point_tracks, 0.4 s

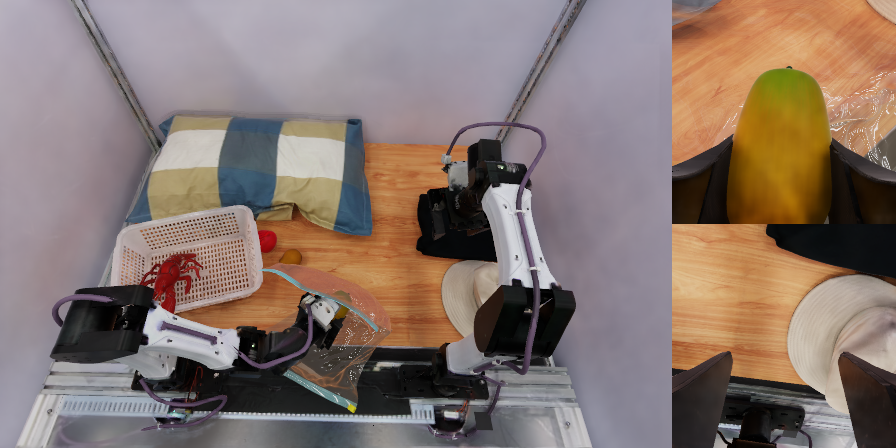R 272 17 843, -8 24 97, 99 -11 11, 81. L -7 195 821, 64 -47 61, 74 60 -31, 54. Camera 919, 2 -54 -84
0: (475.6, 218.0, 0.727)
1: (431.5, 233.7, 0.838)
2: (472.6, 228.8, 0.849)
10: (295.9, 345.0, 0.748)
11: (345.3, 320.7, 0.810)
12: (321.3, 298.7, 0.833)

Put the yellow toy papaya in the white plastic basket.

0: (475.6, 218.0, 0.727)
1: (431.6, 233.8, 0.837)
2: (472.4, 228.9, 0.849)
10: (288.6, 350.0, 0.718)
11: (332.5, 316.6, 0.787)
12: (320.7, 306.6, 0.797)
